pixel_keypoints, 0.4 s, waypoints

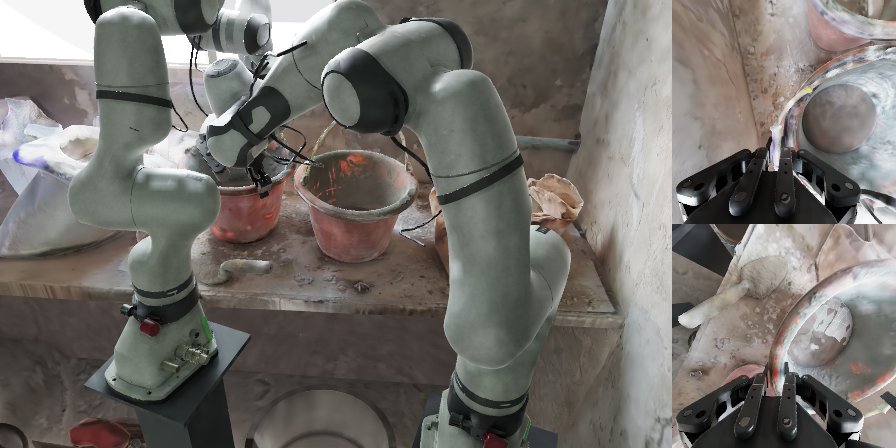R -177 -82 1312, 9 60 80, -51 -66 55, 24. L -210 -265 1522, -3 83 56, -23 54 -81, 15. Camera 849, 0 -83 -56

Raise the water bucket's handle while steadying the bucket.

R415394501427452506423443496 L419276484421343490423338482
